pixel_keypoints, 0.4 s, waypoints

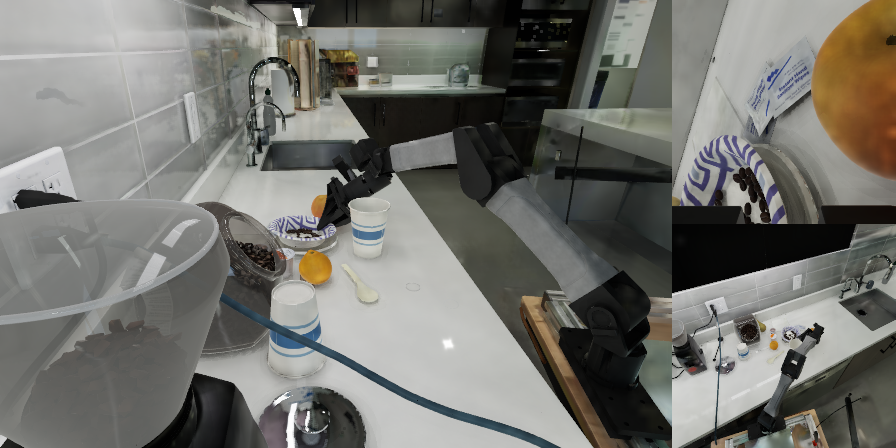R -32 9 925, -83 52 22, 50 51 70, 9. Camera 420, 0 -91 -42

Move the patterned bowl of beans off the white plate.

R532442481486476479490484474
